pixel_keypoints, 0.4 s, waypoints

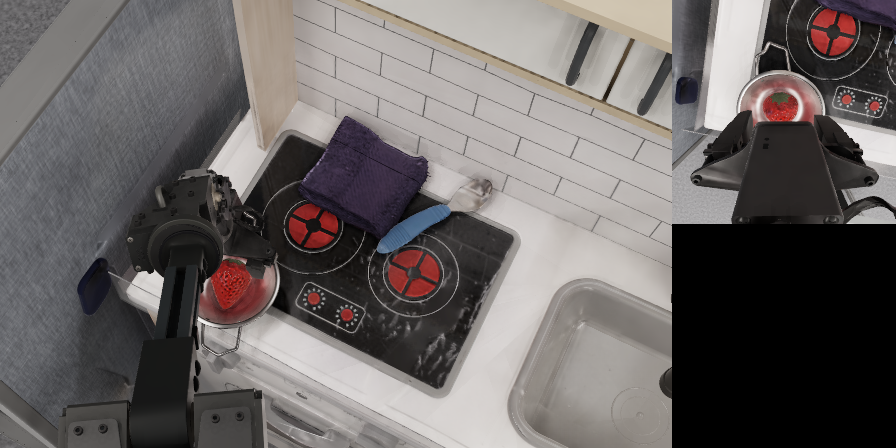R -100 28 846, 5 28 96, 97 23 -12, 56. Camera 862, 0 -43 -90

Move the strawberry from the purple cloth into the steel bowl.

R365484492352526492427555494
